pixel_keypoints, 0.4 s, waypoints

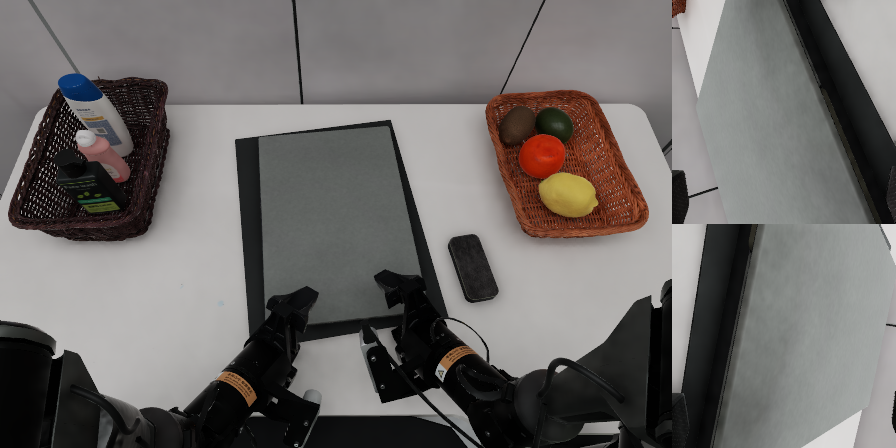R 80 118 652, -41 -35 84, -28 -83 -49, 100. L -51 136 632, 44 -39 81, -27 80 53, 98. Camera 688, 0 -49 -87

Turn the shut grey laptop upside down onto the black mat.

R604674522562648517543555518 L411735497453691500474599496
